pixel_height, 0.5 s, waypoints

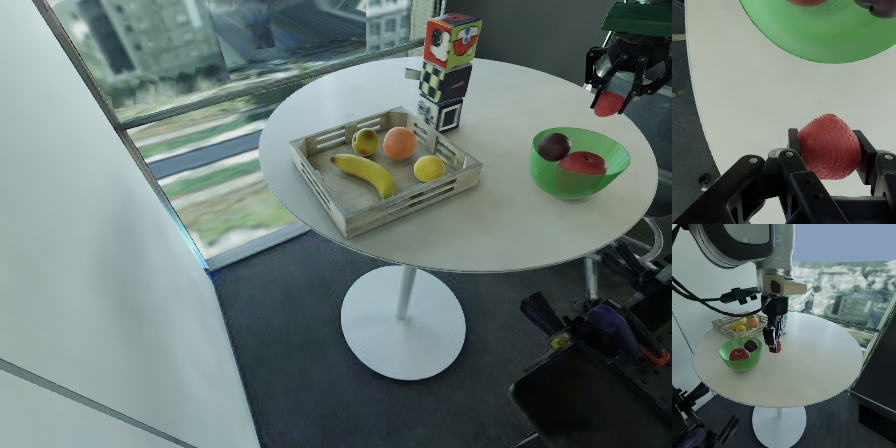R 502 333 591, 1 100 -3, -77 2 64, 41. Camera 449, -5 73 68, 100 7 0

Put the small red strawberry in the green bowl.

R582128137503538500460
